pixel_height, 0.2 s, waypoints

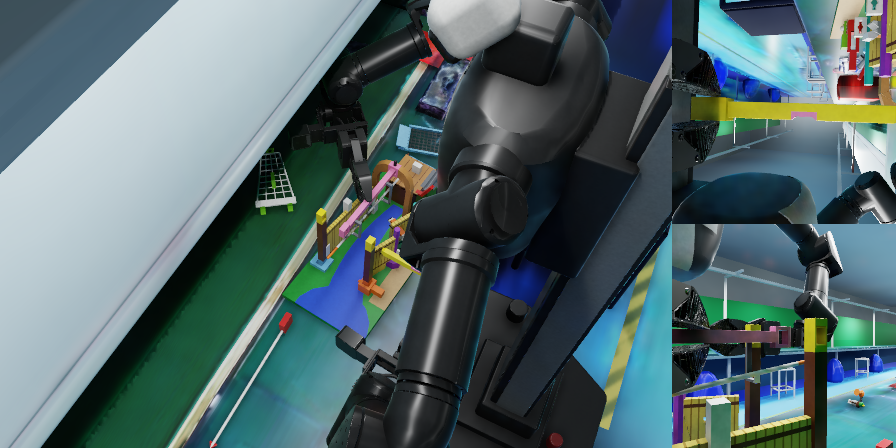R 65 1079 793, 22 -1 -98, 0 100 -1, 12. L 217 1077 578, 55 0 83, 0 -100 0, 20. Camera 1265, 0 83 56, 100 0 0

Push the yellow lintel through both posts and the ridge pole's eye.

R369199186500500500488 L454293188500500500489
